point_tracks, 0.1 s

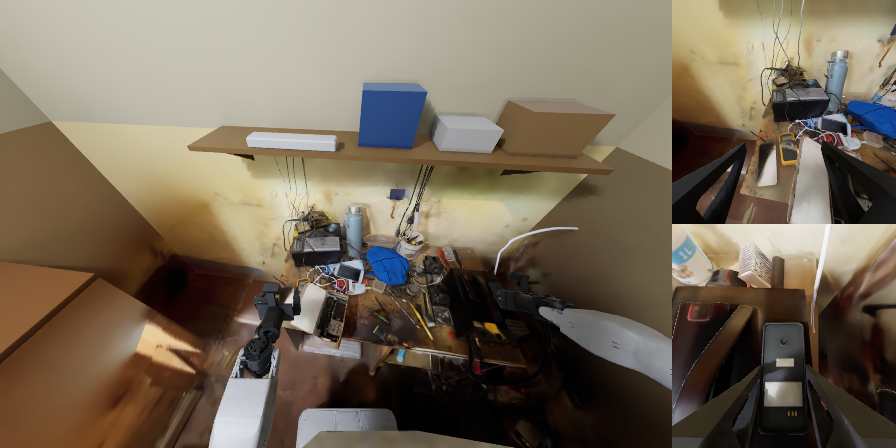R 677 293 764, 8 14 99, 99 7 -9, 50. L -177 225 636, 2 -41 91, 100 1 -1, 89. Base. Camera 895, 0 -72 -70
0: (530.2, 304.6, 0.646)
1: (493.2, 295.3, 0.767)
2: (511.6, 297.0, 0.761)
10: (272.2, 321.9, 0.527)
11: (299.8, 290.7, 0.635)
12: (267.6, 290.2, 0.637)
base: (0.000, 0.000, 0.000)

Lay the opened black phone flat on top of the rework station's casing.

0: (529.6, 304.3, 0.648)
1: (498.1, 295.5, 0.768)
2: (505.8, 296.2, 0.766)
